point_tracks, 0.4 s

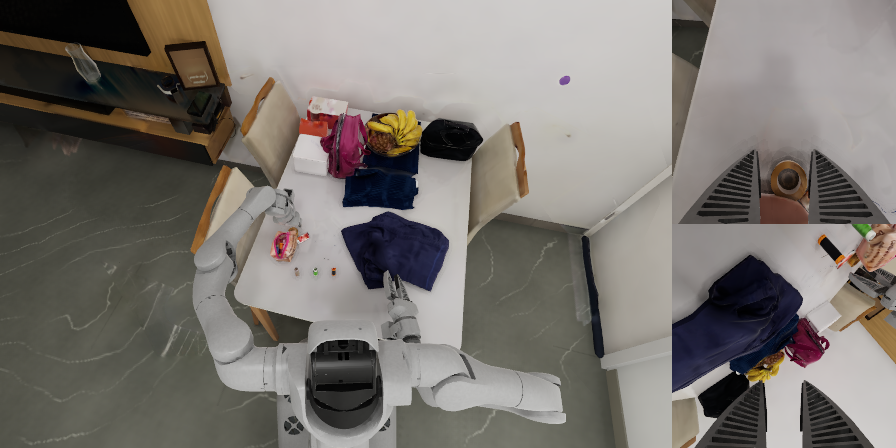R 199 188 1239, -12 -71 69, -81 -34 -48, 39. L -187 -1 1495, 4 22 98, 99 13 -7, 56. Camera 1330, 1 -52 -86
0: (400.3, 306.3, 1.156)
1: (397.9, 279.0, 1.253)
2: (385.8, 274.6, 1.225)
10: (287.6, 217.2, 1.378)
11: (301.1, 224.9, 1.492)
12: (283.8, 222.6, 1.497)

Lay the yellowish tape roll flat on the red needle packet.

0: (400.3, 306.4, 1.156)
1: (398.1, 279.0, 1.254)
2: (385.7, 274.6, 1.225)
10: (288.0, 223.5, 1.388)
11: (301.7, 230.9, 1.502)
12: (284.4, 228.4, 1.508)
